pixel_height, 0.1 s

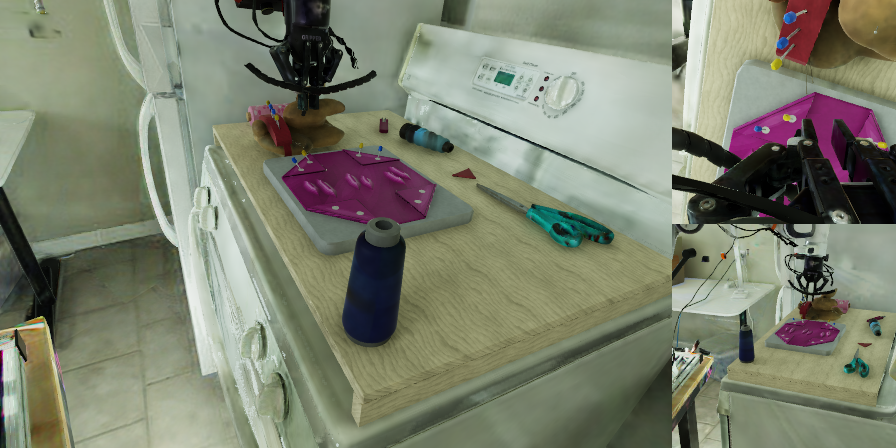R -39 175 674, 3 99 -17, 76 9 64, 20. Camera 348, 2 53 85, 100 -5 0

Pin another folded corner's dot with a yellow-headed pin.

R295098180492543489499
